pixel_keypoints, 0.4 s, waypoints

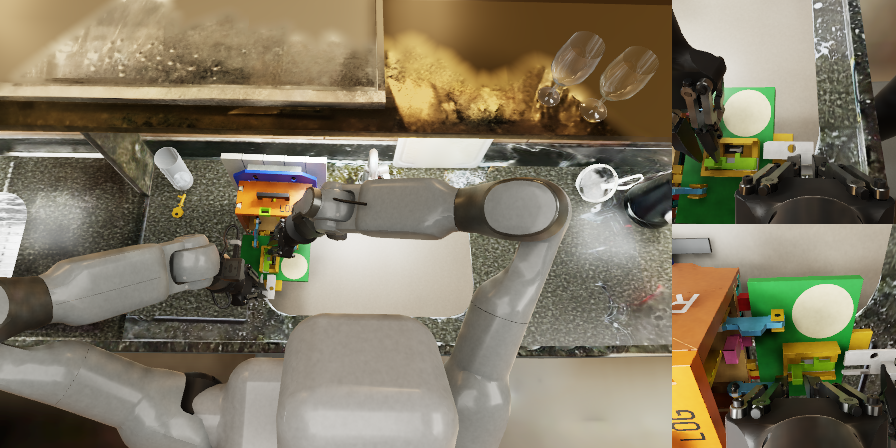R -163 61 1115, -52 28 80, -4 93 -35, 20. L -169 166 1086, 36 32 88, -4 94 -33, 14. Camera 1217, 1 -33 -94

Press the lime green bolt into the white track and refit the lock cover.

R459513442436524446435544447 L402588500429610502430597498
